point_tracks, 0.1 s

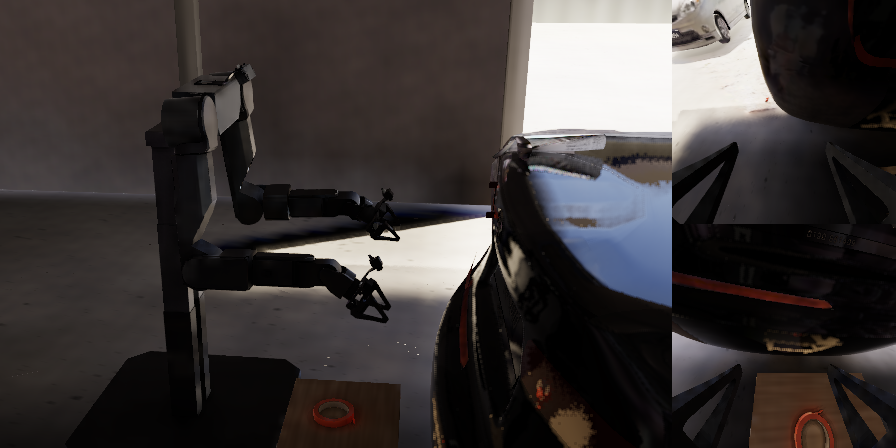R 120 218 1897, 82 58 1, -13 19 -97, 99. L 189 20 2399, 86 49 16, -10 46 -88, 99. Base. Camera 1590, 0 -94 -34
0: (345.1, 284.0, 1.896)
1: (386.2, 304.9, 1.955)
2: (383.1, 319.5, 1.839)
10: (363.9, 211.4, 2.380)
11: (396.0, 239.3, 2.346)
12: (397.1, 221.7, 2.451)
base: (0.000, 0.000, 0.000)

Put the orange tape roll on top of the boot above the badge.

0: (345.1, 284.0, 1.896)
1: (386.3, 305.0, 1.955)
2: (383.0, 319.6, 1.839)
base: (0.008, 0.006, 0.000)
